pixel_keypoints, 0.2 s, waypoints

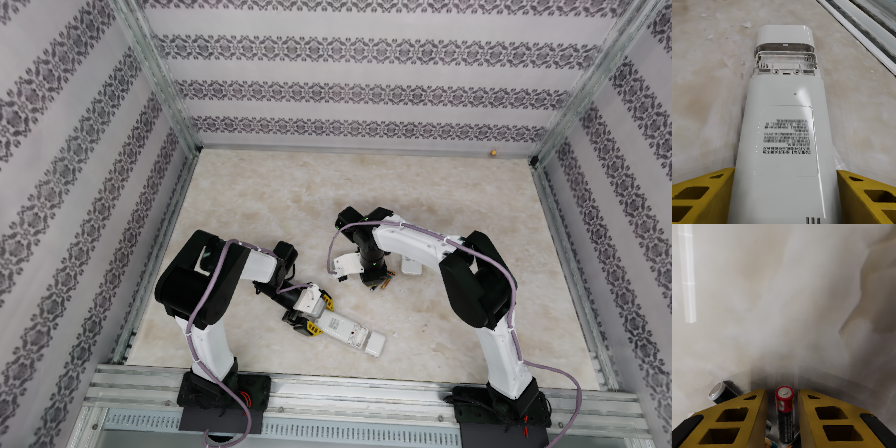R 93 138 927, 6 55 84, -17 -82 55, 17. L -30 238 867, 77 59 25, -43 76 -49, 53. Camera 872, -1 -53 -85

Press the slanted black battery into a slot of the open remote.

R535545500535584503532569498 L449602502482656510492625502
